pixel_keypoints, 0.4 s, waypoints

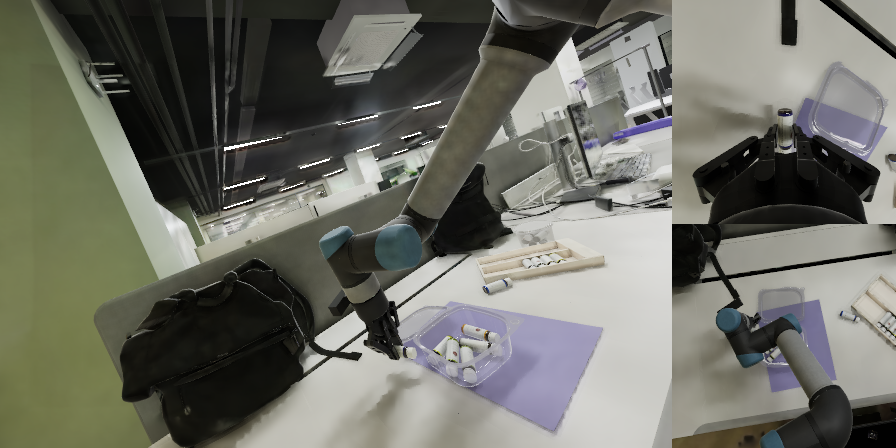R 134 282 538, 47 86 19, 51 -43 74, 22. Camera 404, -37 -93 -6

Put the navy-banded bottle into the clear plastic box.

R527596497549665513552654483
